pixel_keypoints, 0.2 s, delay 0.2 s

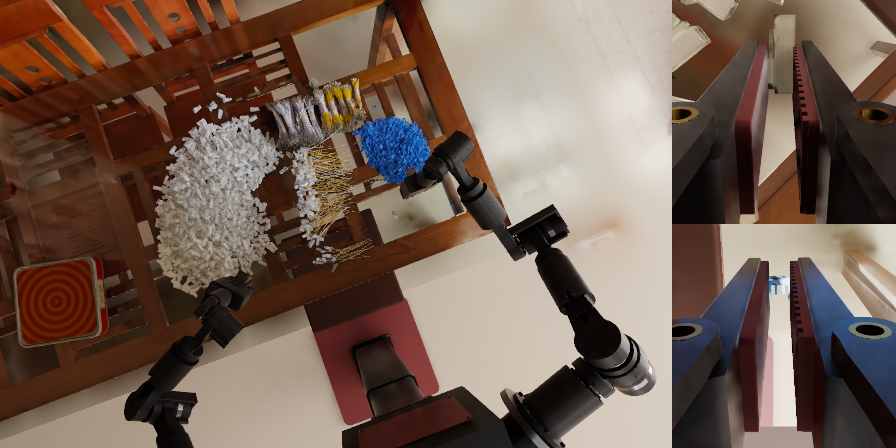R 227 -94 1379, -1 10 99, 93 -36 5, 8. L -271 179 1345, 5 -2 100, 89 45 -4, 9. Camera 1375, 0 -11 -99

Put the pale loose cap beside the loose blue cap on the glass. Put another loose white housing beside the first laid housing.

R582443483572456485577453484 L399600482413592484407588483
